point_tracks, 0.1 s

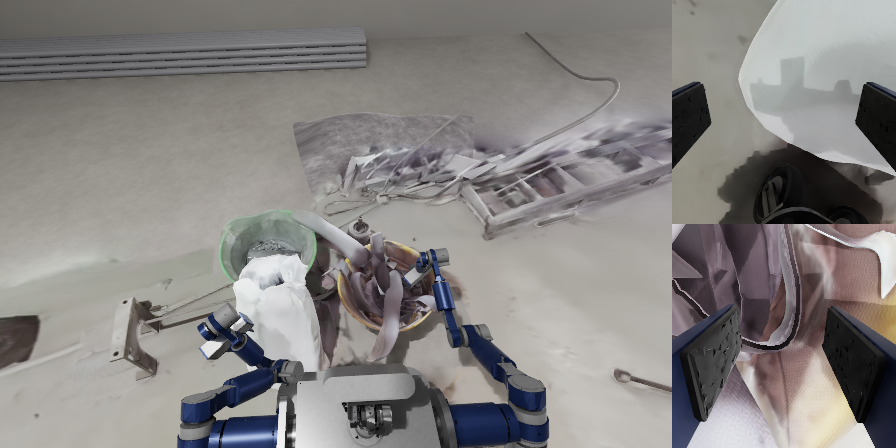R 372 255 1400, 17 42 89, 78 -61 14, 46. L -342 410 1100, 2 40 92, 72 -64 27, 86. Camera 1510, -2 -65 -76
0: (419.6, 272.6, 1.293)
1: (412.3, 284.5, 1.396)
2: (423.1, 275.3, 1.405)
10: (229.1, 336.2, 0.990)
11: (252.1, 327.7, 1.114)
12: (228.3, 349.7, 1.086)

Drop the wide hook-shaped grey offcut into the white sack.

0: (419.5, 272.4, 1.301)
1: (412.0, 283.8, 1.405)
2: (422.8, 274.9, 1.413)
10: (229.1, 336.2, 0.990)
11: (252.0, 327.6, 1.114)
12: (228.3, 349.7, 1.086)
